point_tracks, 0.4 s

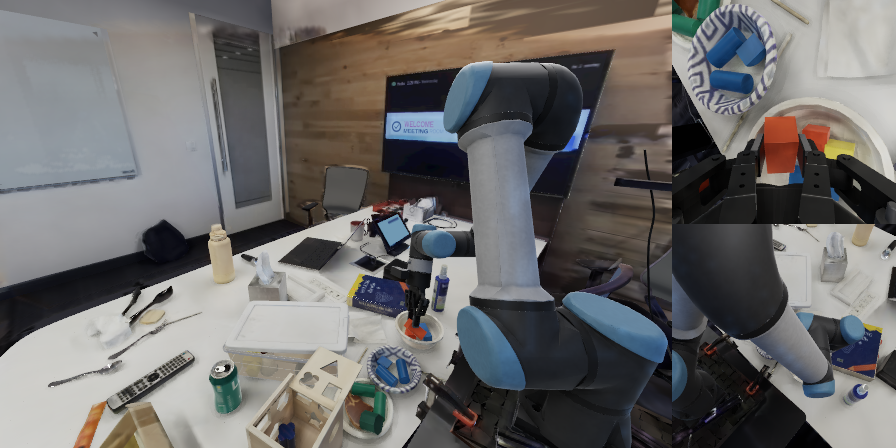R 246 304 857, -13 99 -3, -13 1 99, 29. Camera 684, 1 -93 -36
0: (418.0, 281.9, 0.861)
1: (416.8, 322.3, 0.833)
2: (410.4, 317.1, 0.881)

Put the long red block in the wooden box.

0: (419.6, 272.7, 0.849)
1: (416.3, 311.9, 0.836)
2: (413.6, 309.9, 0.856)
